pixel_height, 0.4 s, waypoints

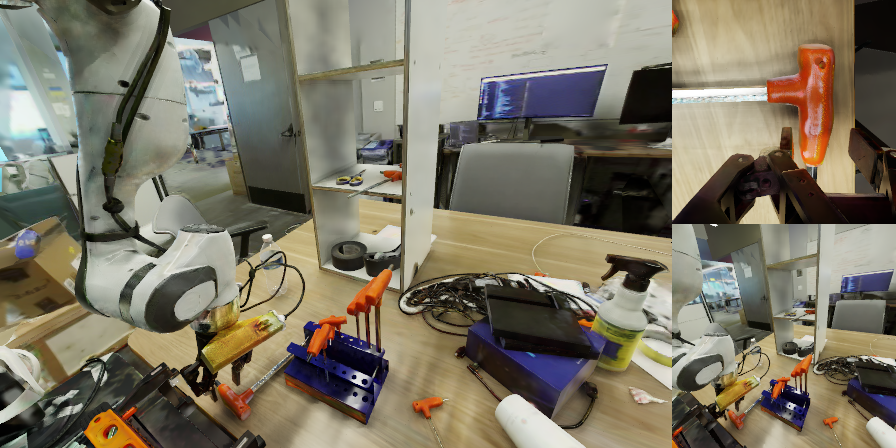R -270 517 370, -10 99 -11, -63 -15 -76, 42. Camera 553, -3 42 91, 100 8 0

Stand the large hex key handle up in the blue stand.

R228395015500498498501
